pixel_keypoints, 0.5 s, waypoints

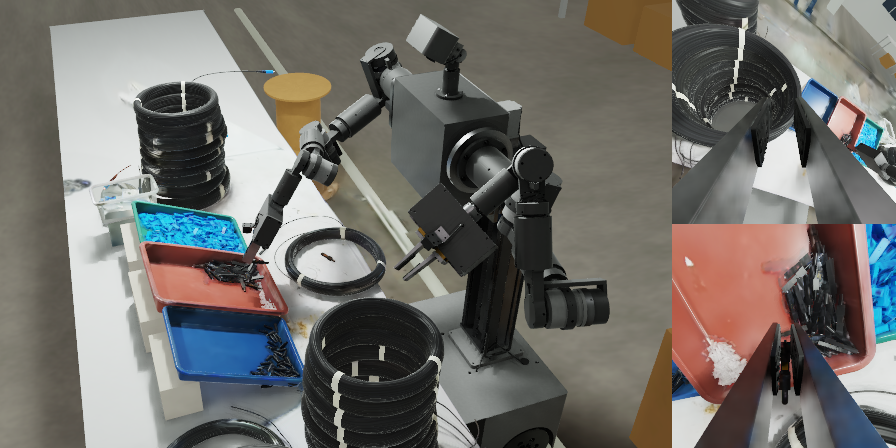R -231 87 1930, -48 82 32, -6 -39 92, 7. L 132 87 1386, -73 66 17, -59 -74 32, 18. Camera 1274, 0 -83 -56

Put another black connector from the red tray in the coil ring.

R483484533472535553476531547 L617507500564559499574578501
